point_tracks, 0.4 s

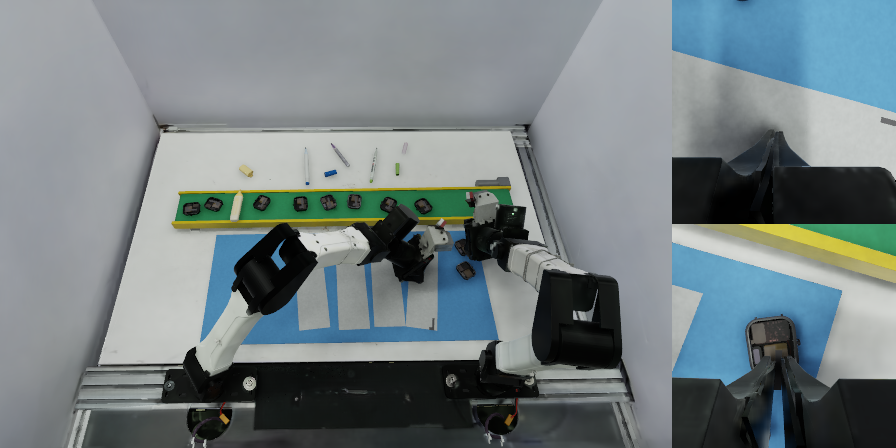R 342 56 1046, -16 -15 97, 97 -22 13, 3. L 212 133 1015, 76 42 49, 9 69 -72, 0. Camera 962, -1 -52 -86
0: (494.8, 256.9, 0.929)
1: (465.3, 247.0, 1.044)
2: (473.7, 245.0, 1.047)
10: (387.1, 259.7, 0.956)
11: (422.0, 280.8, 1.008)
12: (420.1, 274.5, 1.022)

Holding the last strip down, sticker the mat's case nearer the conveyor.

0: (495.0, 253.1, 0.927)
1: (465.2, 241.4, 1.041)
2: (472.4, 239.6, 1.044)
10: (386.6, 261.1, 0.959)
11: (420.6, 283.2, 1.011)
12: (418.7, 277.0, 1.025)
